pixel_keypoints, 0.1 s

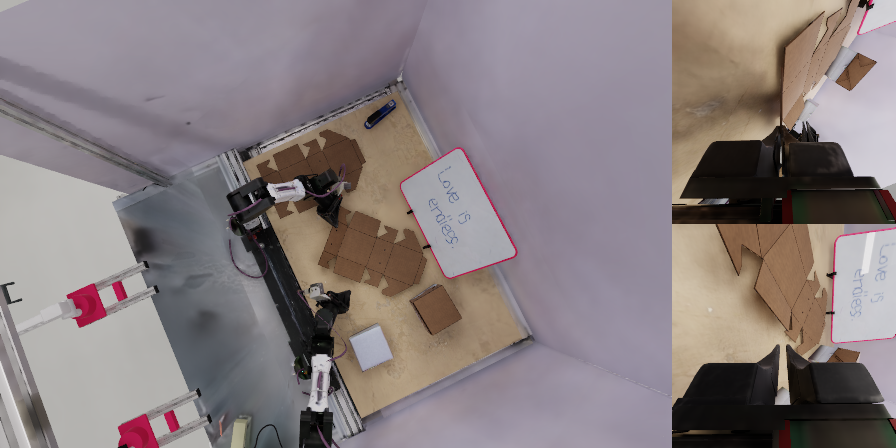R 38 253 1391, 33 -72 61, 66 -29 -70, 10. L 1 -1 1441, 59 58 55, 61 12 -78, 2. Camera 1490, 0 -9 -100

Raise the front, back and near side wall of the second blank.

R499644501506603505512601506 L481470494500500499497499493
